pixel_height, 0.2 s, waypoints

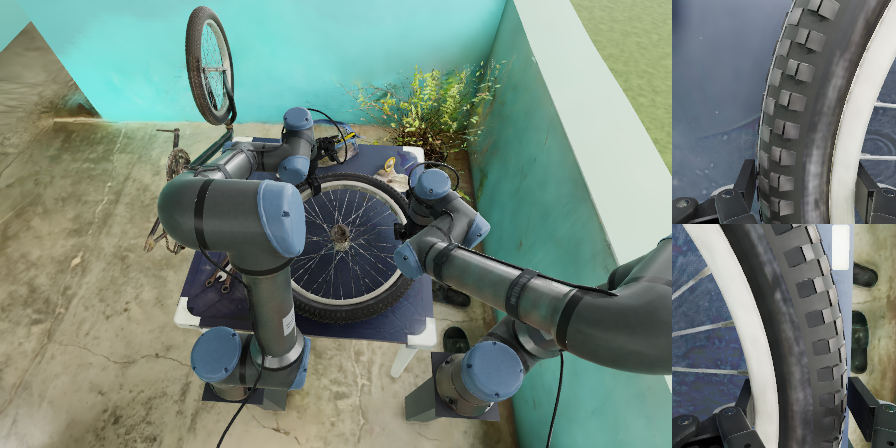R 233 951 525, 5 100 5, 100 -5 -9, 63. L -88 957 744, 6 100 5, 44 2 -90, 62. Camera 1049, 0 85 53, 100 1 0

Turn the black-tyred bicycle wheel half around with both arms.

R413229099498476498459 L299193090499475499460
